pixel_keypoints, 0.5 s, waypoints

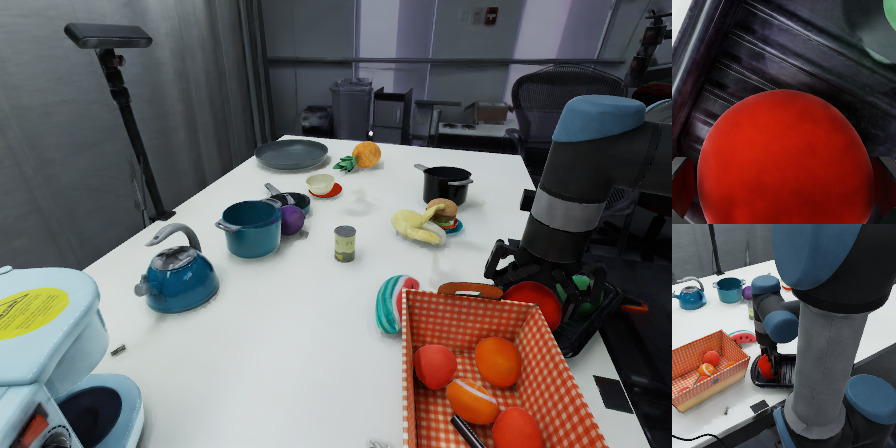R 296 126 541, 0 86 50, 91 21 -36, 85. Camera 425, 0 -86 -50

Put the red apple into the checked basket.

R715526506669615492715634519
